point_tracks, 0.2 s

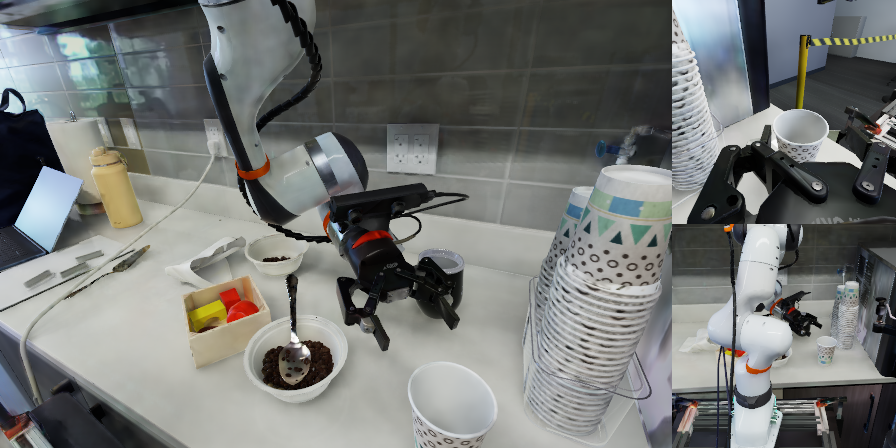R 100 129 377, 33 59 -74, -94 18 -28, 84. Camera 425, -4 -91 -41
0: (378.4, 265.2, 0.466)
1: (460.5, 324.5, 0.392)
2: (381.8, 349.2, 0.363)

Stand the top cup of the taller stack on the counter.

0: (380.0, 266.4, 0.468)
1: (461.7, 326.1, 0.393)
2: (383.0, 350.2, 0.365)
